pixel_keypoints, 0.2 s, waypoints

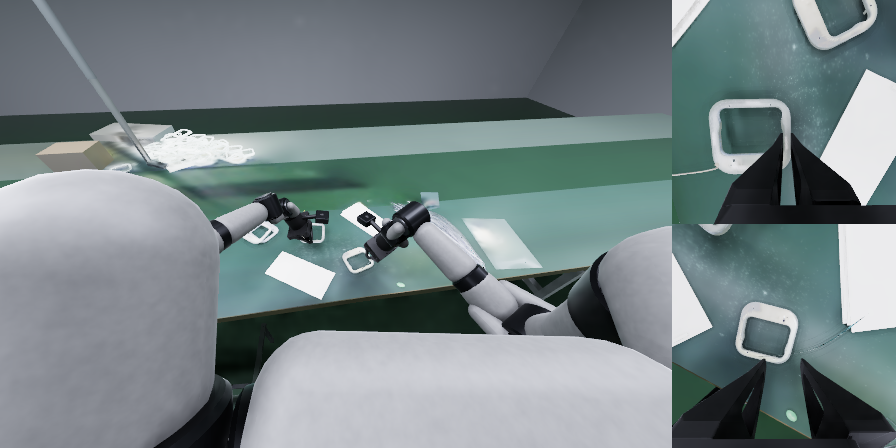R 121 94 692, -25 45 86, 77 -45 46, 42. L -93 58 758, 36 65 67, 0 72 -69, 9. Base. Camera 622, 1 -70 -72

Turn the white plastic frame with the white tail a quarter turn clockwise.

R554521500529551498544534504 L456492515471530514473523504 B500500500
